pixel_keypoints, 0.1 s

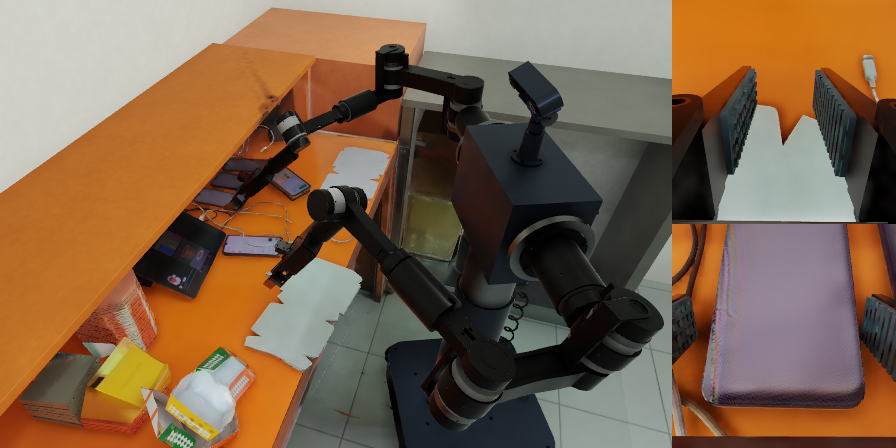R -334 -74 1508, -68 42 60, 25 -64 73, 82. L -151 129 1136, -54 50 68, 33 -62 71, 32. Base. Camera 945, 0 -75 -66

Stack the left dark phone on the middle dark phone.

R419439499392476504402454493 L462546500443566502432593498 B500500500
